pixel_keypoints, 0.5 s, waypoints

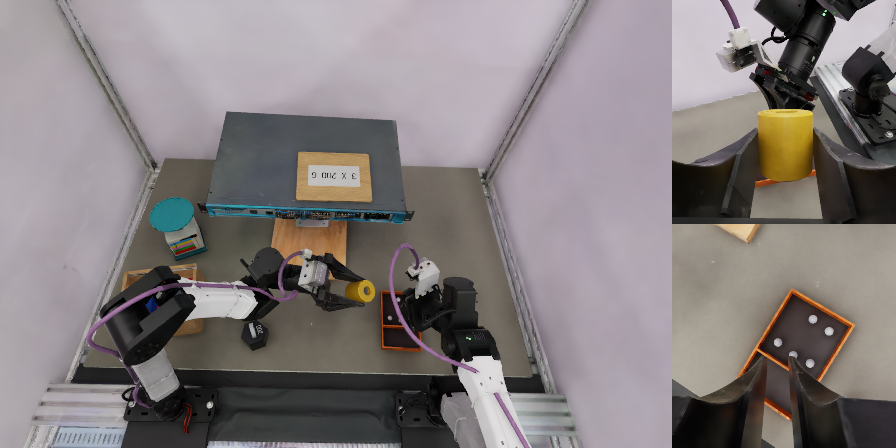R 167 203 903, -46 -19 87, 86 -33 38, 20. L 51 145 802, 98 10 -20, -18 89 -42, 46. Camera 964, 3 -57 -82

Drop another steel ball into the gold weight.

R575617586557601600570602585 L470590500523607512524594488
